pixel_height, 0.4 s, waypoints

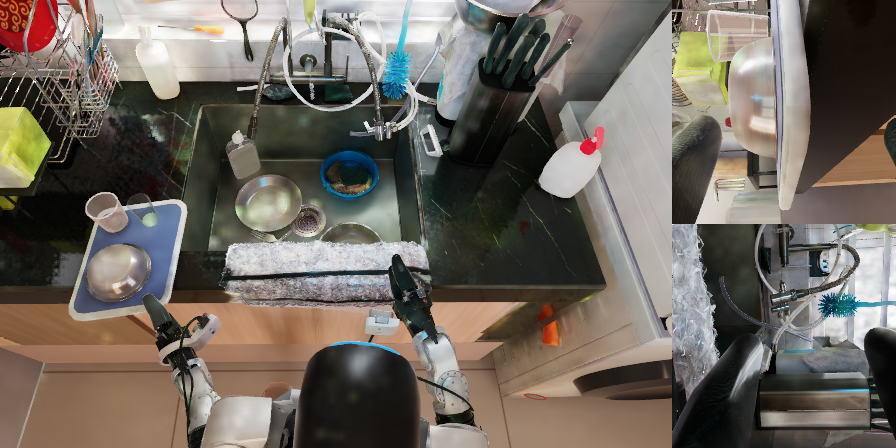R 119 730 314, -35 1 94, 0 -100 2, 46. L -343 833 269, -55 7 83, 2 100 -7, 78. Camera 836, 1 87 49, 100 -2 0

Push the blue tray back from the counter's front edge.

R394269106500500500501 L136321024480513486501
